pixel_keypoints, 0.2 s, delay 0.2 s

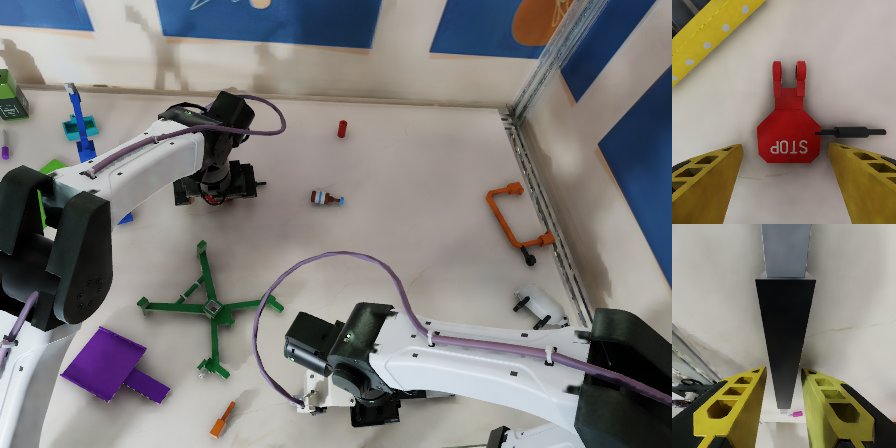R 62 259 663, 15 51 85, -7 -85 53, 33. L -221 -57 822, -18 23 96, 97 -12 21, 83. Camera 699, 12 -53 -84

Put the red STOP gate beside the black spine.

R535730500543785498539725502 L377421501401452496365457506
